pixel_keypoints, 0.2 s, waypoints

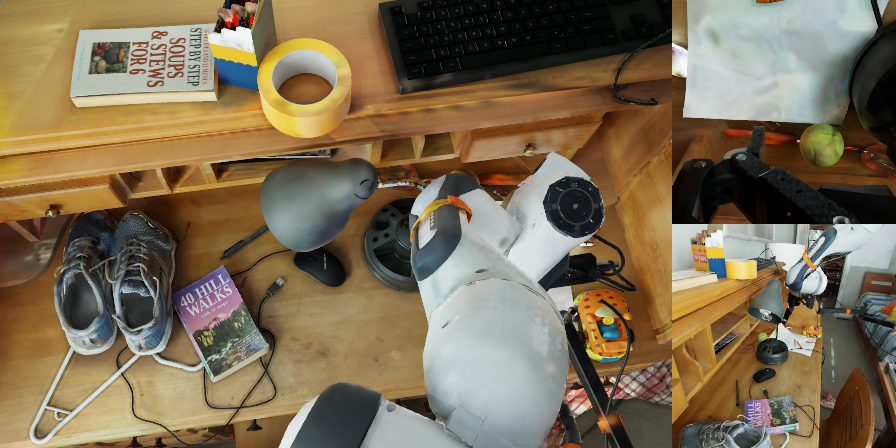R 270 1 1029, 3 6 100, -99 15 2, 88. Camera 1115, 0 -36 -93

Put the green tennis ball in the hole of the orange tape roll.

R692482543689472546629481528
